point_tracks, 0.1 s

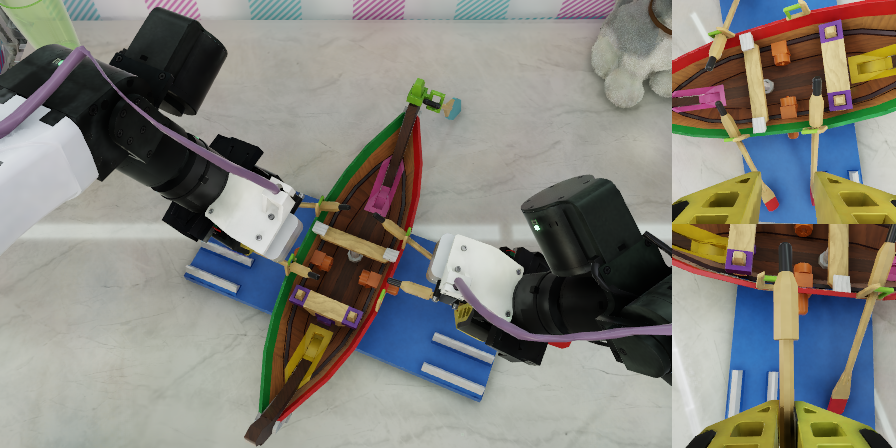R 135 86 594, -46 14 88, 34 -89 32, 6. L -72 -4 591, 50 37 78, -50 86 -9, 26. Camera 714, -2 -46 -89
0: (561.6, 305.4, 0.488)
1: (464.7, 319.2, 0.590)
2: (471.2, 296.0, 0.598)
10: (182.1, 167.9, 0.497)
11: (253.9, 239.6, 0.589)
12: (276.8, 201.0, 0.593)

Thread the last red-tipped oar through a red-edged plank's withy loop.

0: (558.3, 323.9, 0.519)
1: (465.8, 338.4, 0.618)
2: (471.3, 321.6, 0.626)
10: (223.9, 170.5, 0.518)
11: (262.0, 261.9, 0.600)
12: (290.0, 229.1, 0.615)
